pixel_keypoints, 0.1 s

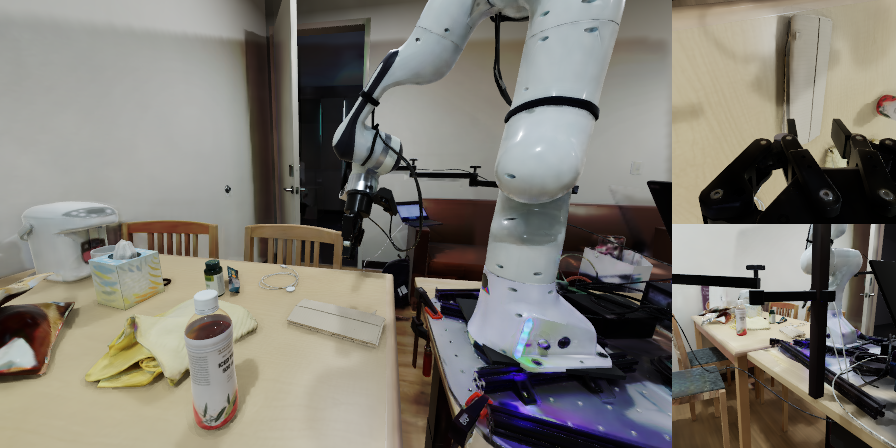R 34 81 699, -22 95 -24, -31 -30 -90, 40. Camera 390, 1 -97 -23

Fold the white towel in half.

R522483501516548496511542507
